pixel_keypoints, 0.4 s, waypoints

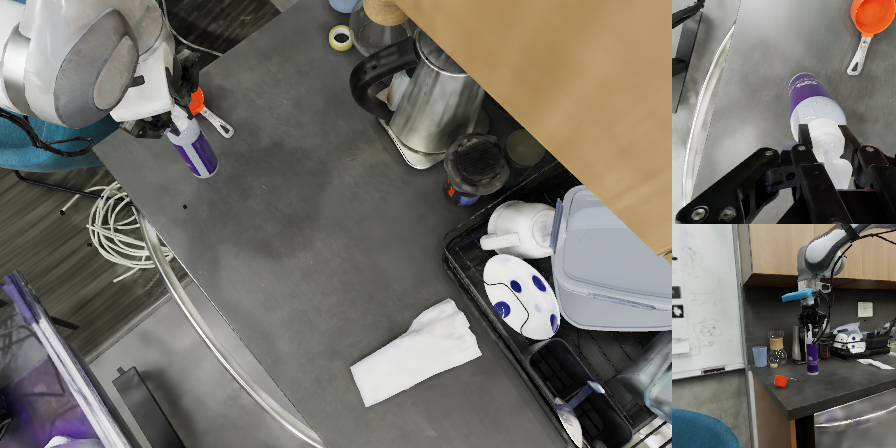R -217 -143 811, 2 29 96, 52 -82 23, 26. Camera 952, 0 -29 -96

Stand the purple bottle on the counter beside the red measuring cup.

R287267508313345511322329503
